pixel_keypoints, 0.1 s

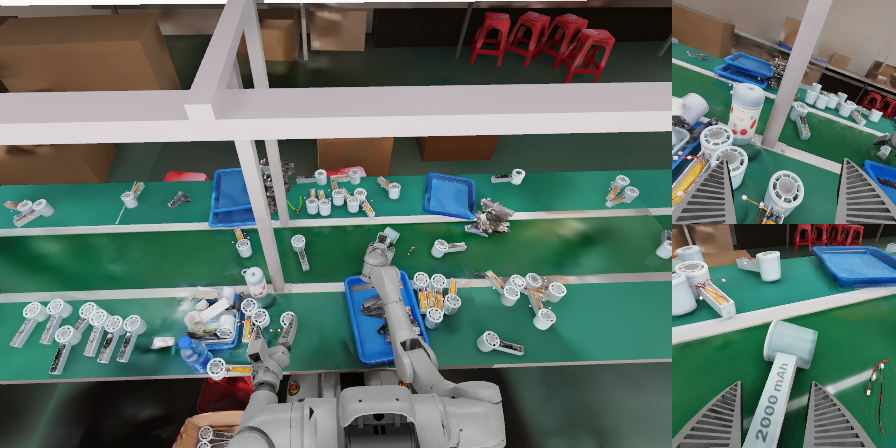R 202 98 1494, 24 -15 96, 95 25 -20, 71. L -194 327 1144, -2 -48 87, 94 -32 -15, 119. Camera 1242, 1 -63 -78

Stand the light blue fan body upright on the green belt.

R543543500534529501558538499 L436692500460640501423655499
